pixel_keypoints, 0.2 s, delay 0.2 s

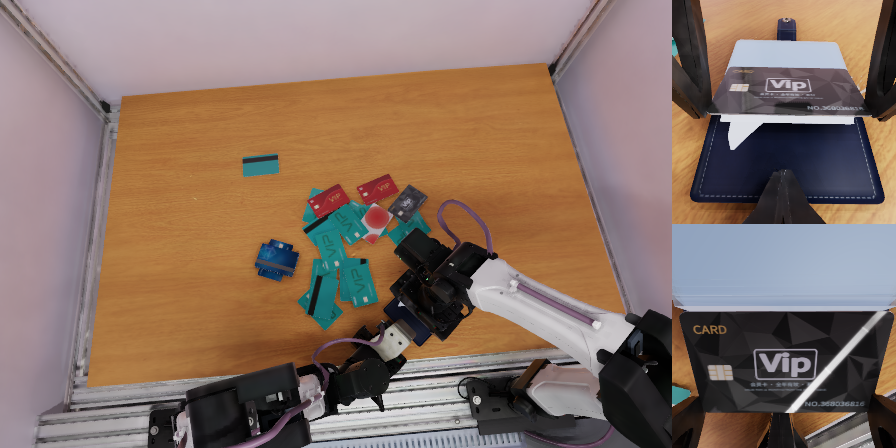R 161 173 805, -13 47 87, 70 67 -26, 84. L 129 209 825, 66 -44 61, 70 66 -27, 0. Camera 864, -2 -34 -94

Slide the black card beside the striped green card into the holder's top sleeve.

R602603506563605505600659507 L526715508565663511558653510
